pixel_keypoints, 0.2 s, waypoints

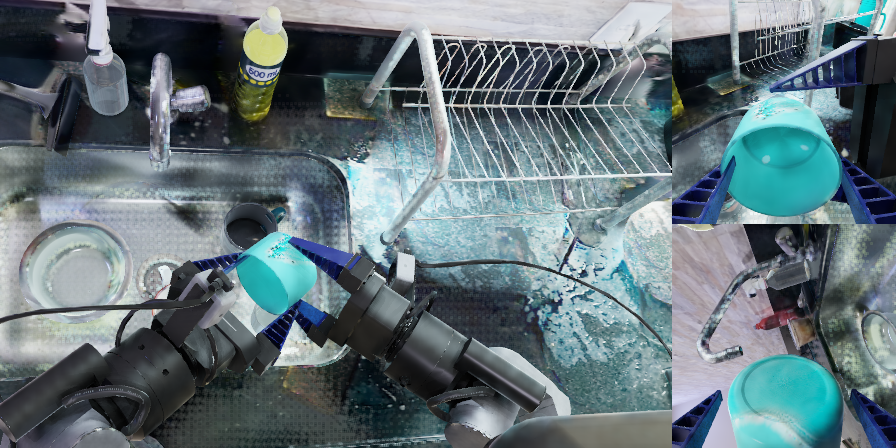R -58 52 790, -80 -58 15, -28 58 77, 103. L -77 66 773, 63 -50 59, 72 67 -19, 83. Camera 1031, 23 -32 -92

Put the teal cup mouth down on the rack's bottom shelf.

R530653501460526510441596494 L358677500462624501408545498
